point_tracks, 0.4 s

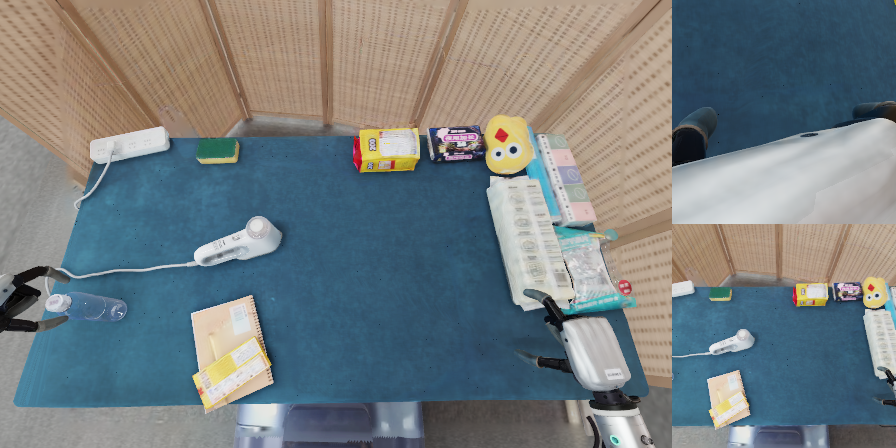R 363 190 569, -50 -11 86, 14 -99 -5, 102, tips 13 60 148, 11 155 151, -5 80 82, -21 79 76, -36 78 70. L -526 144 571, 59 13 80, -28 -89 35, 63, tips -9 80 137, 2 136 154, 12 74 84, 26 81 77, 40 82 66. Camera 749, 0 -36 -93
0: (608.4, 355.3, 0.466)
1: (521.9, 355.4, 0.572)
2: (533.1, 292.8, 0.566)
3: (0.013, 0.060, 0.148)
4: (0.011, 0.155, 0.151)
5: (-0.005, 0.080, 0.082)
6: (-0.021, 0.079, 0.076)
7: (-0.036, 0.078, 0.070)
10: (-40.9, 305.0, 0.476)
11: (60.4, 278.9, 0.586)
12: (58.4, 321.6, 0.557)
13: (-0.009, 0.080, 0.137)
14: (0.002, 0.136, 0.154)
15: (0.012, 0.074, 0.084)
16: (0.026, 0.081, 0.077)
17: (0.040, 0.082, 0.066)

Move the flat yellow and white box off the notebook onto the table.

0: (608.4, 355.3, 0.466)
1: (521.9, 355.3, 0.572)
2: (533.1, 293.0, 0.566)
10: (-56.2, 309.7, 0.444)
11: (53.3, 277.0, 0.557)
12: (51.5, 329.7, 0.525)
13: (-0.009, 0.079, 0.138)
14: (0.002, 0.138, 0.154)
